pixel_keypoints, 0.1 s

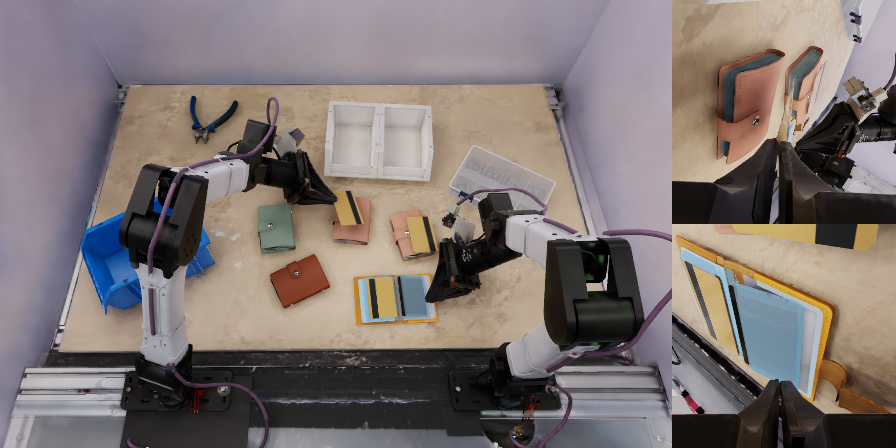R 192 140 976, -66 40 64, 75 29 60, 0. L -13 -59 1043, 85 13 51, 50 -52 -70, 1. Camera 959, 0 -48 -88

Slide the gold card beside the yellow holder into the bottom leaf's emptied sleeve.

R646574500592603500598606500 L443443500495454503491460499
